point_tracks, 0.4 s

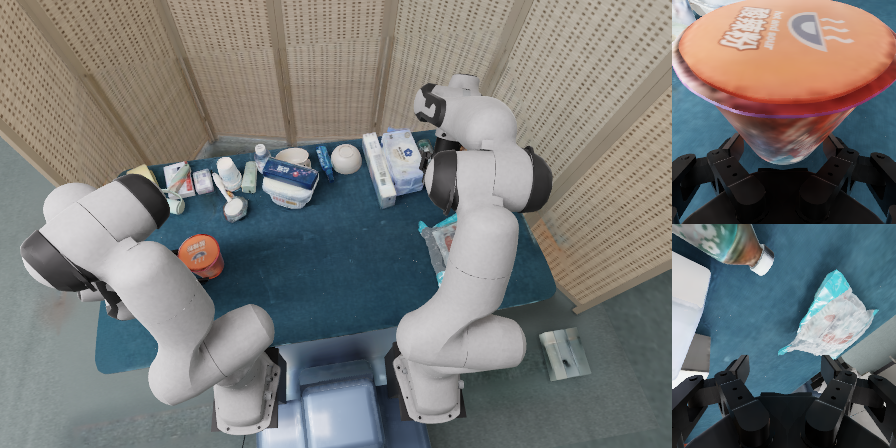R 317 -118 1225, -13 89 44, 75 38 -55, 75. L -419 137 1209, 67 -6 74, 51 76 -40, 83. Camera 1173, 0 -46 -89
0: (446.8, 149.4, 1.172)
1: (423.9, 181.7, 1.251)
2: (450.6, 191.6, 1.199)
10: (162.0, 274.2, 1.121)
11: (207.0, 281.7, 1.189)
12: (194.7, 255.0, 1.230)

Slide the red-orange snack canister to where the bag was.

0: (423.2, 150.6, 1.156)
1: (402.7, 181.7, 1.244)
2: (432.2, 188.1, 1.217)
10: (164.6, 282.1, 1.118)
11: (207.9, 290.1, 1.184)
12: (201.5, 267.3, 1.217)
